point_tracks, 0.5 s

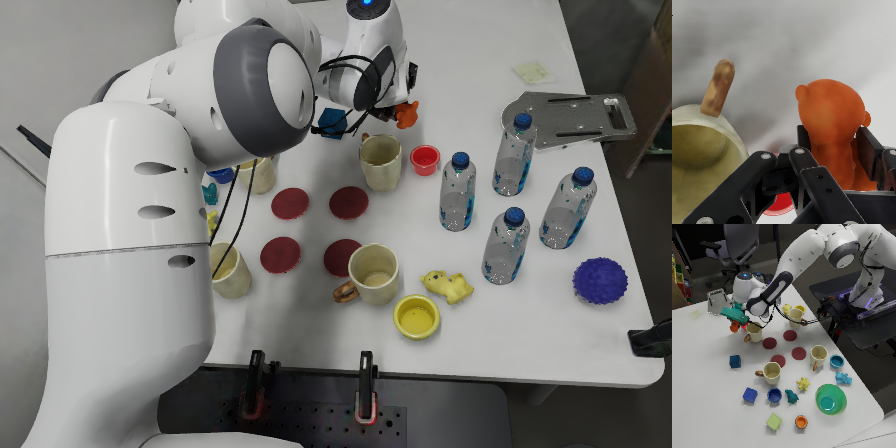R 138 -256 1010, 26 24 94, 61 -79 3, 39. Camera 856, -17 -54 -83
0: (390.0, 79.8, 0.897)
1: (390.0, 119.2, 1.009)
2: (406.1, 98.2, 1.011)

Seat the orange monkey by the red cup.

0: (412.1, 90.0, 0.939)
1: (419.4, 116.6, 1.050)
2: (426.2, 110.7, 1.047)
